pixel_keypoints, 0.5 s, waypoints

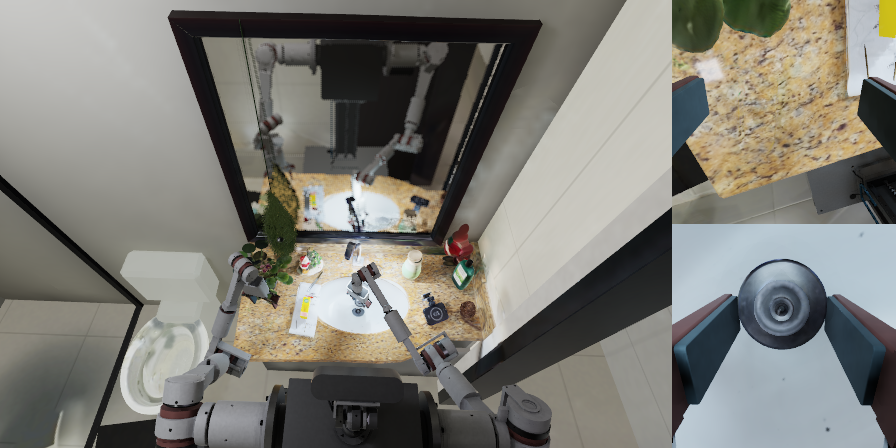R 101 333 1566, 9 44 89, 80 50 -33, 47. L -259 295 1343, 13 59 79, 95 16 -27, 77. Camera 1395, 1 -57 -82

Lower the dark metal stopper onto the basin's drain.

R519616531516622527526632530 L421597500443624499418615501
